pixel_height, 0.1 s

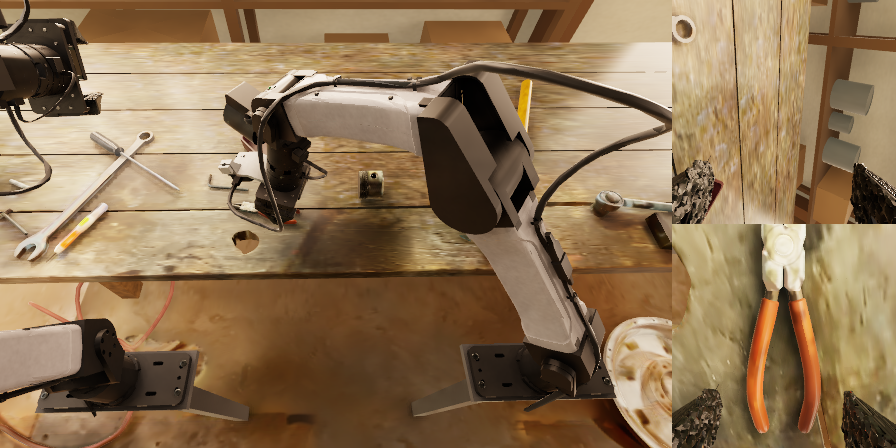R -94 530 370, -15 99 3, 24 1 97, 61. L -365 311 462, -8 54 84, -3 -84 54, 69. Camera 561, 1 85 53, 100 -1 0

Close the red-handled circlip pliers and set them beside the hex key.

R282186101501500501501 L086069251500500500501
